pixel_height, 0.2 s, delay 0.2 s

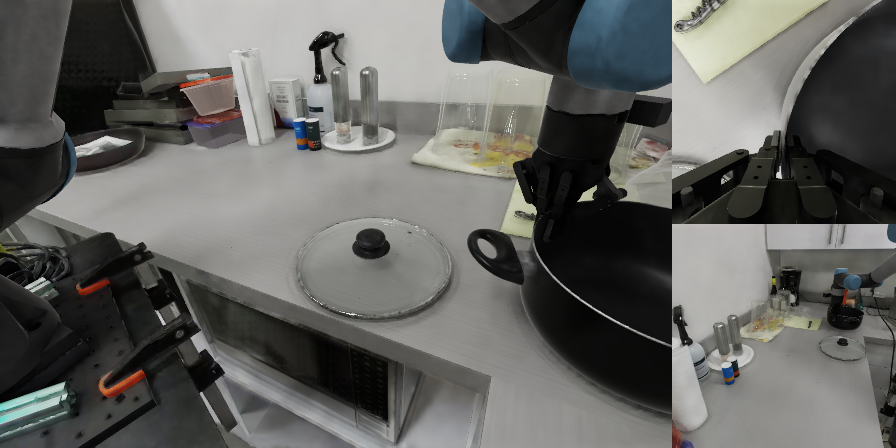R 262 263 369, 0 100 0, 45 0 -89, 4. Camera 350, -5 54 84, 100 9 0

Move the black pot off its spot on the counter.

R546229083500500501545
